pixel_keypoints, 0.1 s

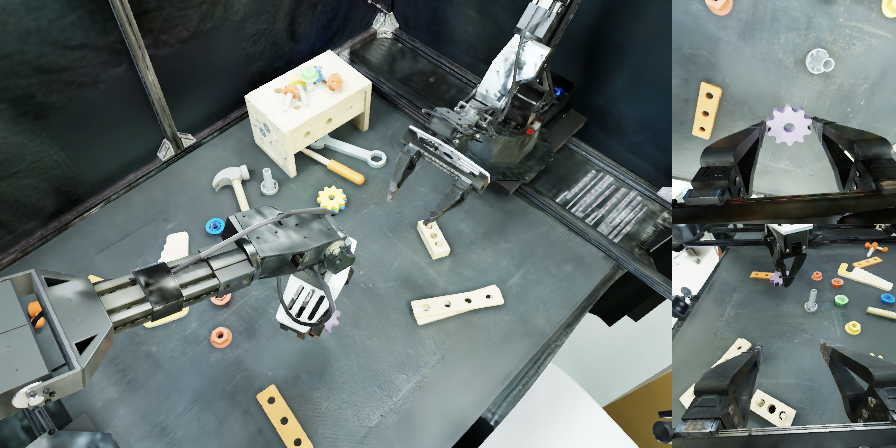R 116 -26 786, -61 79 -3, -74 -56 38, 63. L -24 130 731, -8 53 85, 45 -74 50, 51. Camera 765, 0 -55 -84

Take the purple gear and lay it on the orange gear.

R607400473580514469539469471 L492532476493578467484605495
